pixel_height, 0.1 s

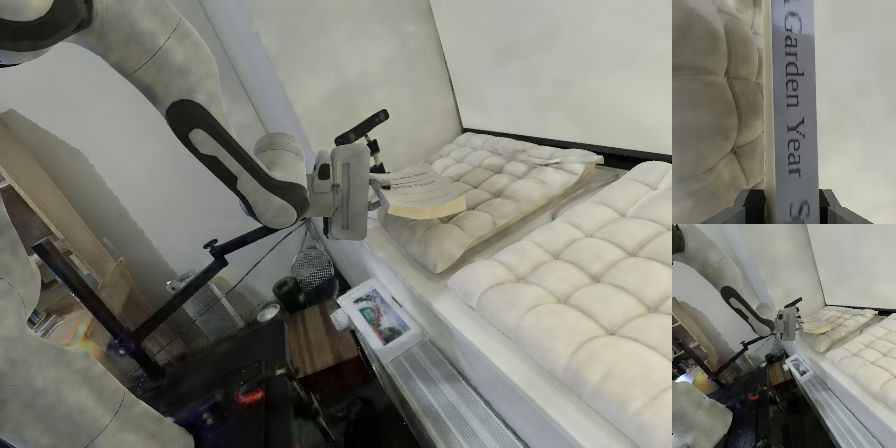R -21 306 682, 91 39 11, 39 -92 5, 19. Camera 445, -18 43 88, 92 39 0

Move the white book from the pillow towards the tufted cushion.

R395187155501515503481
